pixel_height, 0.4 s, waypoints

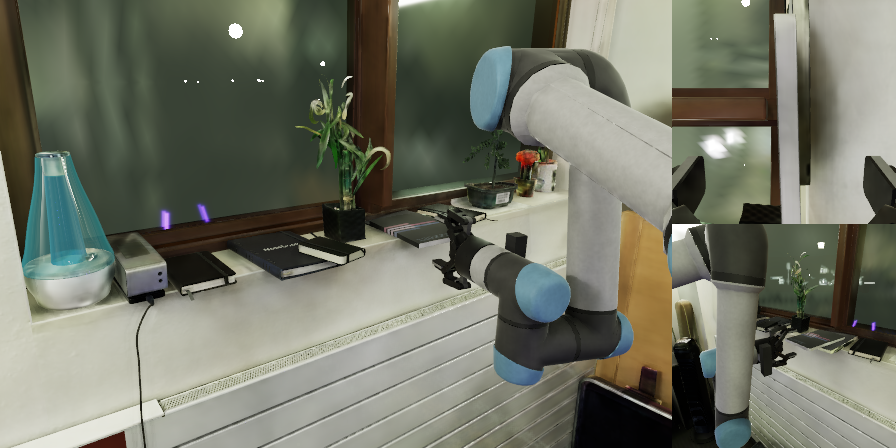R 205 292 915, -35 1 94, 0 100 0, 85. Camera 312, 0 27 96, 100 0 0

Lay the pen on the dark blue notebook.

R446233040500500500501
